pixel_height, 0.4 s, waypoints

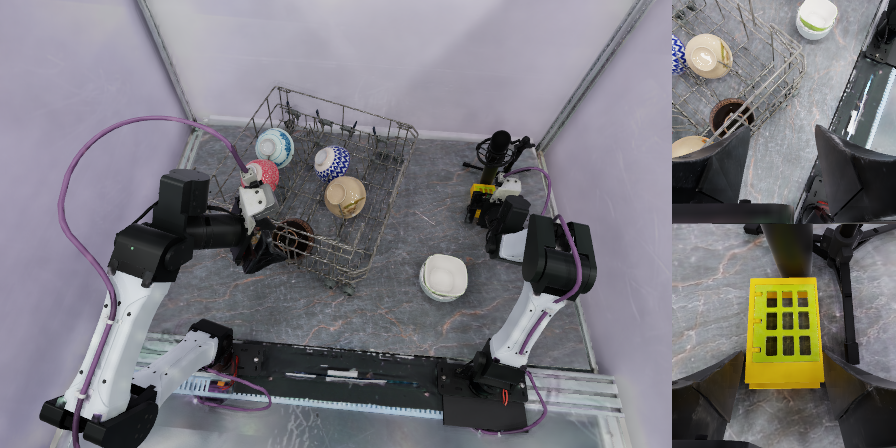R 442 922 603, 10 41 90, 99 0 -12, 80. L -103 624 334, 82 48 31, 36 -1 -93, 65. Camera 940, 1 86 51, 100 -1 0

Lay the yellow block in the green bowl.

R485206024502501500501 L279236315501501500501
